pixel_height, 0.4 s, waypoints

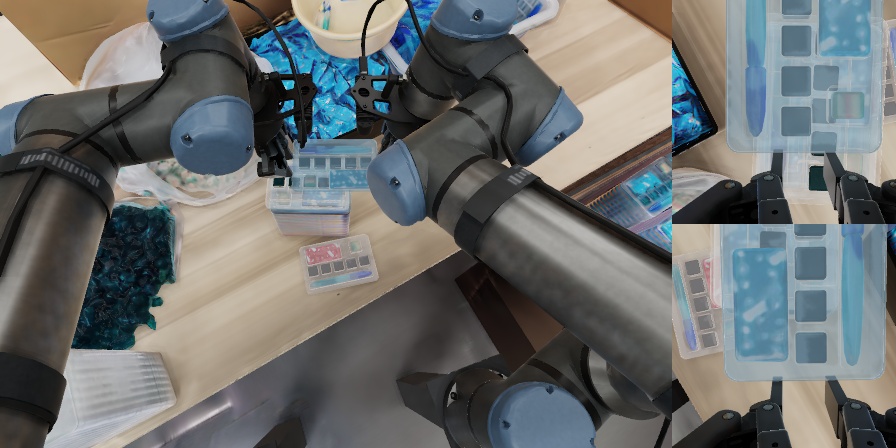R 84 565 334, -20 98 -1, -2 0 100, 30. L -90 561 331, 20 98 0, 2 -1 -100, 30. Camera 760, 0 93 36, 100 0 0

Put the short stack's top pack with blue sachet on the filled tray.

R357173198500504500499 L259170201500505500501
